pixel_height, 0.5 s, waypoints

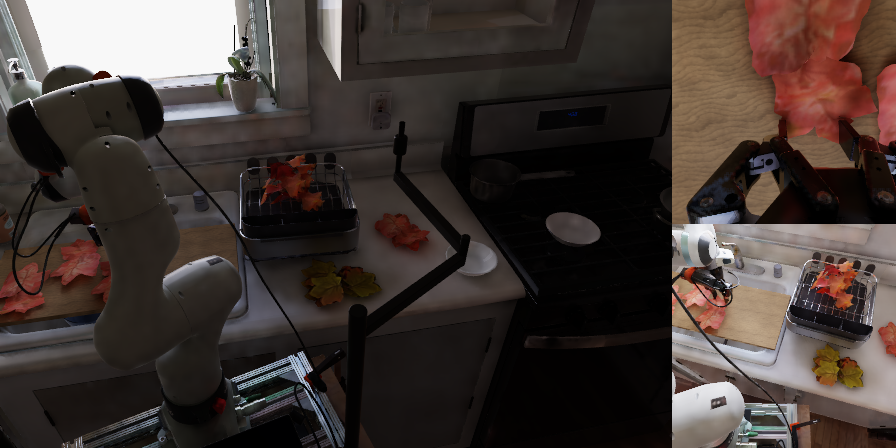R -550 881 996, 5 98 -18, -100 4 -6, 53. Camera 936, 0 61 79, 100 -1 0

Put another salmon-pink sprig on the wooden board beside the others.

R125253051502501501514
